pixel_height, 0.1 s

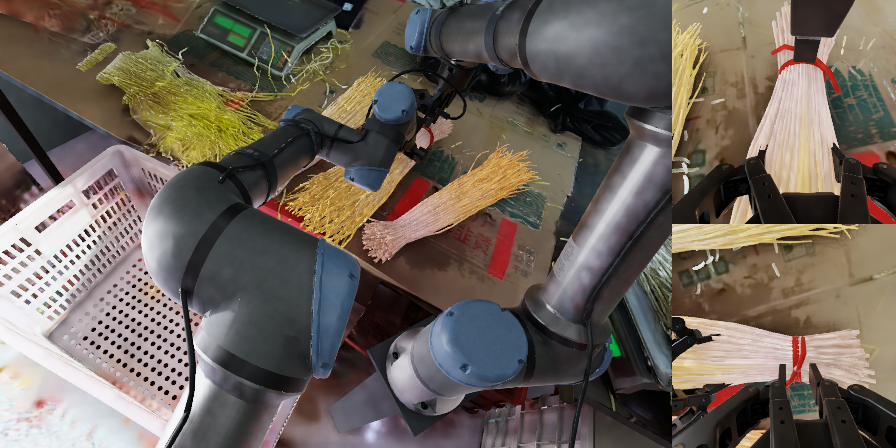R 350 599 741, -5 100 -5, 68 7 73, 25. L 282 647 668, 37 81 46, 79 0 -62, 59. Camera 690, 14 83 54, 99 -17 0

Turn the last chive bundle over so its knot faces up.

R429124081500501500501 L401153037499500501461
